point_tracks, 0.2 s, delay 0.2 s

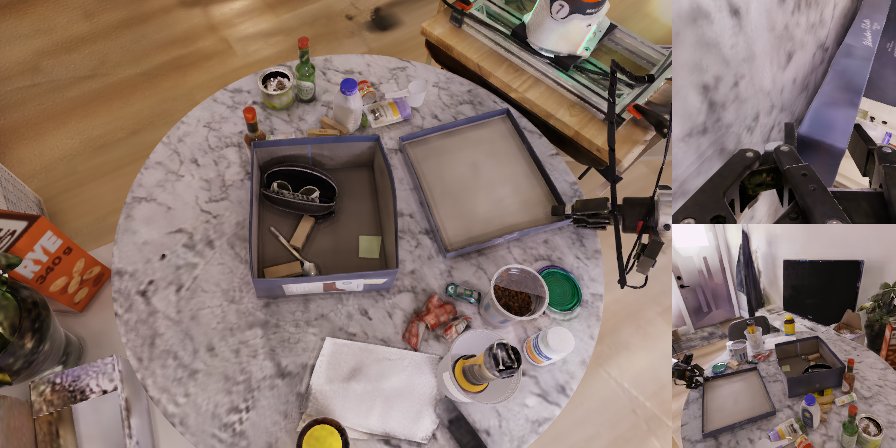R 470 -20 926, -86 -2 52, -48 -31 -82, 44. Camera 857, 0 -46 -89
0: (625.5, 215.2, 0.865)
1: (558.7, 219.2, 0.953)
2: (556.7, 209.4, 0.900)

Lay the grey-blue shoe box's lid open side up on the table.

0: (625.7, 208.3, 0.853)
1: (559.7, 220.6, 0.953)
2: (554.7, 197.9, 0.887)
